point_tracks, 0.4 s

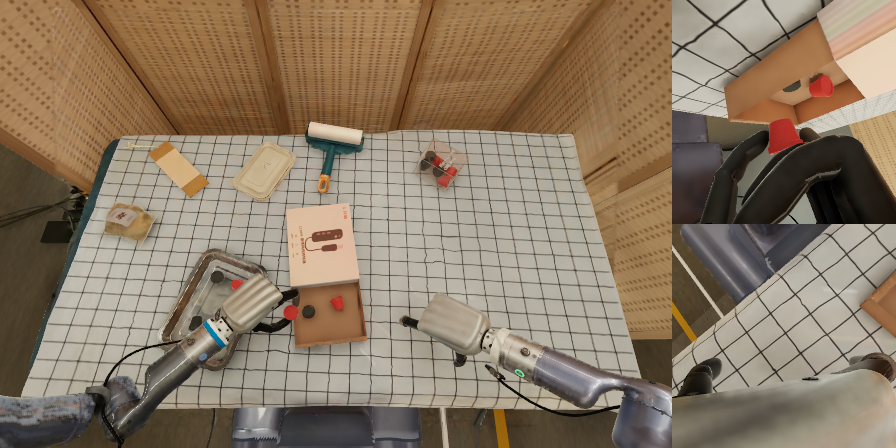R 190 233 605, -13 66 74, -77 -54 35, 106, tips -3 66 143, -4 161 140, -23 81 103, -33 82 79, -50 83 72. L -94 187 638, 77 47 44, 48 -87 9, 27, tips 15 93 116, 38 117 140, 35 78 87, 45 82 70, 57 85 57. Camera 748, 0 -37 -93
0: (456.3, 313.9, 0.516)
1: (459.4, 362.2, 0.583)
2: (404.3, 319.9, 0.627)
3: (-0.003, 0.066, 0.143)
4: (-0.004, 0.161, 0.140)
5: (-0.023, 0.081, 0.103)
6: (-0.033, 0.082, 0.079)
7: (-0.050, 0.083, 0.072)
10: (240.0, 291.8, 0.585)
11: (297.0, 302.7, 0.640)
12: (286.0, 322.7, 0.636)
13: (0.015, 0.093, 0.116)
14: (0.038, 0.117, 0.140)
15: (0.035, 0.078, 0.087)
16: (0.045, 0.082, 0.070)
17: (0.057, 0.085, 0.057)

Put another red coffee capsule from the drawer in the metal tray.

0: (456.3, 313.9, 0.516)
1: (459.4, 362.3, 0.583)
2: (404.2, 319.9, 0.627)
10: (212.8, 292.9, 0.583)
11: (271.3, 302.4, 0.641)
12: (265.5, 315.7, 0.638)
